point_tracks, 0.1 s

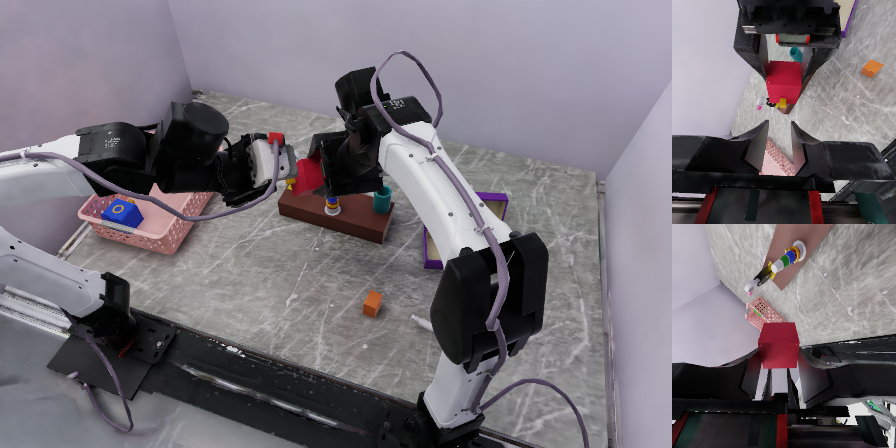R -30 -86 766, -29 13 95, 19 98 -8, 54. L -113 -77 732, 68 -9 73, 21 98 -8, 36. Camera 799, -1 -62 -78
0: (339.0, 154.8, 0.652)
1: (314.6, 153.6, 0.769)
2: (322.8, 195.1, 0.763)
10: (202.3, 178.4, 0.645)
11: (271.0, 193.9, 0.730)
12: (264.4, 161.0, 0.734)

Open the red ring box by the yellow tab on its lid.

0: (338.9, 154.4, 0.652)
1: (316.7, 164.3, 0.768)
2: (320.3, 182.8, 0.765)
10: (203.9, 179.1, 0.646)
11: (272.1, 195.0, 0.732)
12: (265.9, 162.4, 0.736)
